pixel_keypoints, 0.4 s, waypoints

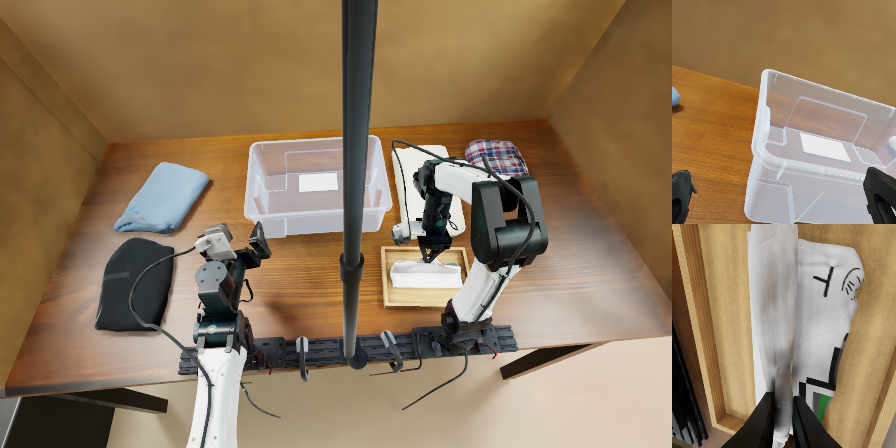R 236 86 888, 1 82 58, 2 -58 82, 9. L -224 17 813, 0 -79 61, 94 -20 -26, 94. Camera 874, -1 -54 -84

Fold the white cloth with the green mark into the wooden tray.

R597492532592553532589546524 L396578500
